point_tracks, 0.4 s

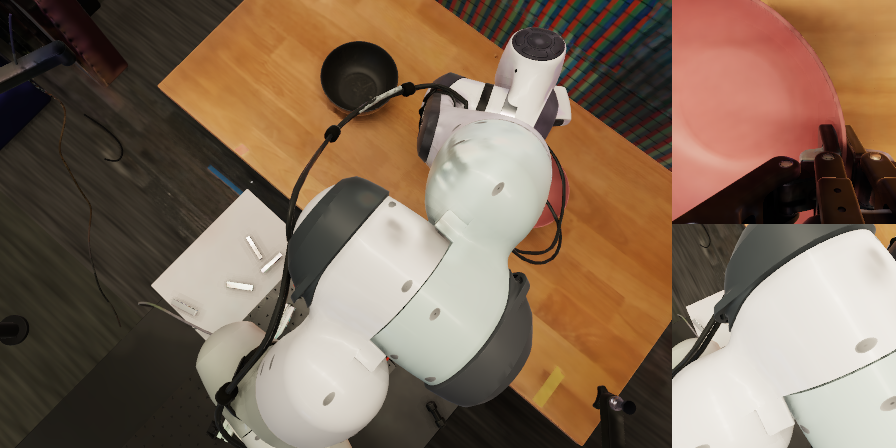R 322 -129 955, 14 34 93, -69 -63 34, 3. Camera 1006, 0 -20 -98
0: (506.2, 129.3, 0.843)
1: (499.3, 163.8, 0.951)
2: (490.2, 157.2, 0.958)

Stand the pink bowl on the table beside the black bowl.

0: (497.0, 122.6, 0.837)
1: (491.7, 156.7, 0.945)
2: (483.3, 151.4, 0.952)
